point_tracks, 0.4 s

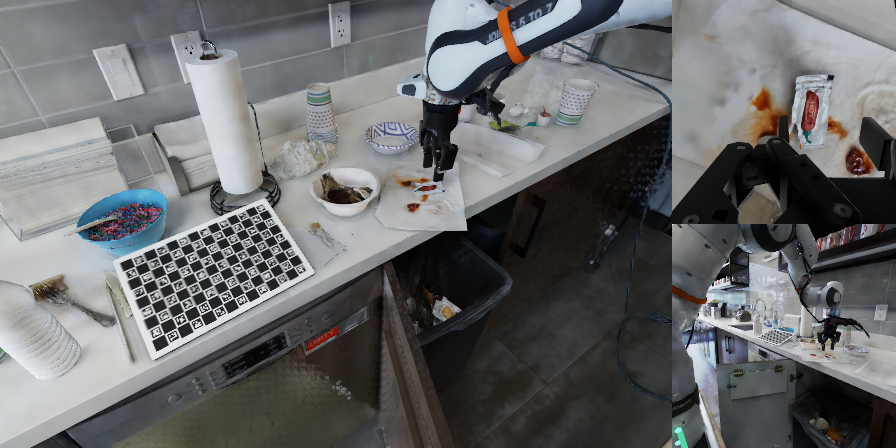R 219 -120 838, 6 76 65, 20 63 -75, 57. Camera 525, -5 -76 -65
0: (439.6, 120.9, 0.760)
1: (426.4, 162.2, 0.867)
2: (439.9, 180.0, 0.809)

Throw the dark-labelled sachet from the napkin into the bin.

0: (436.2, 139.6, 0.793)
1: (425.0, 176.9, 0.900)
2: (435.5, 195.5, 0.841)
